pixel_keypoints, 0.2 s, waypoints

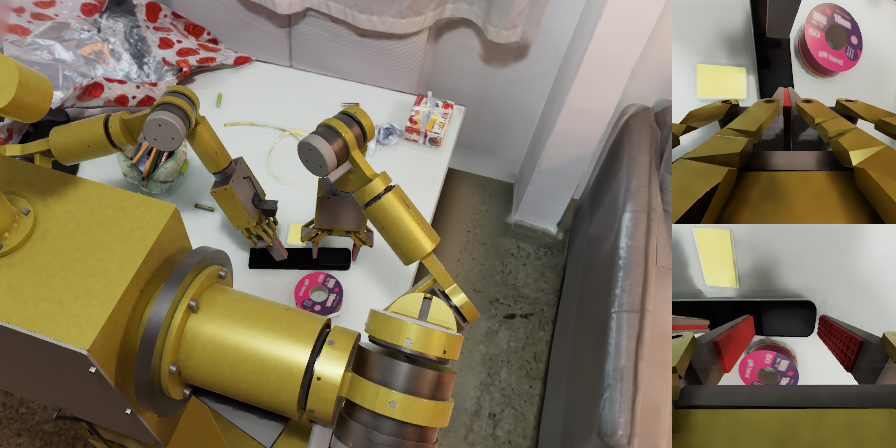R -3 57 1180, -9 58 81, 100 8 5, 67. L -111 55 1182, 42 72 55, -13 65 -75, 0. Camera 1032, 0 -58 -82

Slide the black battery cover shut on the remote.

R506478487475531488523536488 L413476501441548501443538501
